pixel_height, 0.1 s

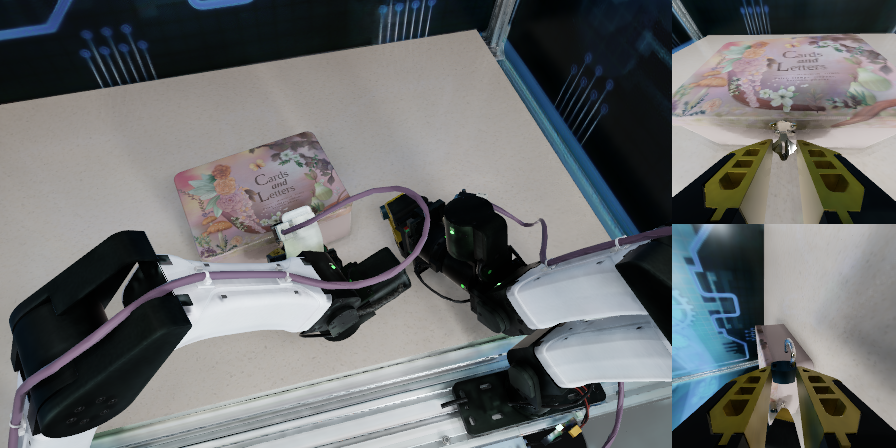R 87 622 424, -52 37 77, 24 93 -29, 23. L -73 642 365, -41 49 77, 89 5 45, 23. Camera 702, 0 84 54, 100 0 0

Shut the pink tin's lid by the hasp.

R393213080500500500477 L294251057505500499496
